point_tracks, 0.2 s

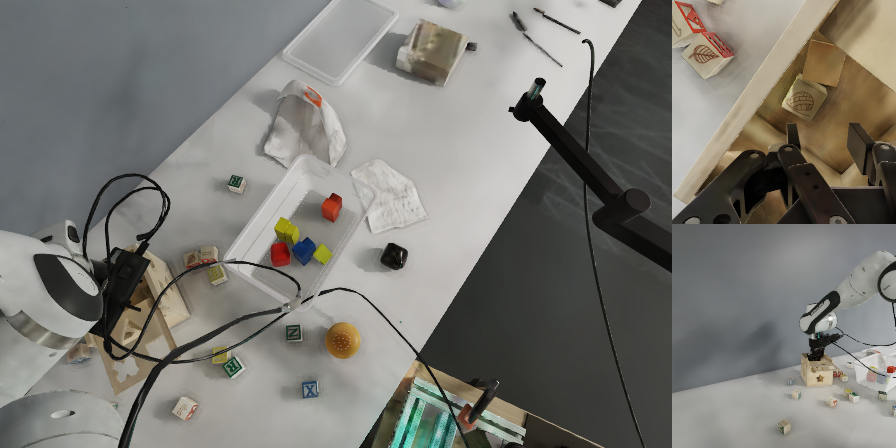R -410 131 765, 5 28 96, -38 90 -24, 41. Camera 845, 0 -38 -93
0: (89.1, 281.8, 0.650)
1: (137.0, 275.5, 0.773)
2: (121.6, 304.2, 0.758)

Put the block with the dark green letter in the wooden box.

0: (82.1, 280.5, 0.633)
1: (132.9, 273.2, 0.756)
2: (115.8, 304.8, 0.740)
